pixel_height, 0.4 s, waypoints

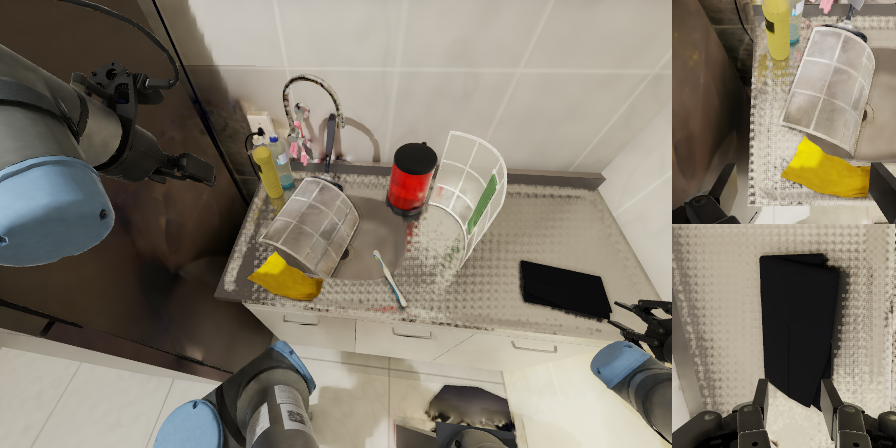R 583 617 169, 3 72 69, -22 68 -70, 38. L -280 335 339, 6 88 46, 99 0 -13, 88. Camera 745, -4 82 57, 100 5 0

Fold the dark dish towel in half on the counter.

R635310165491499503500
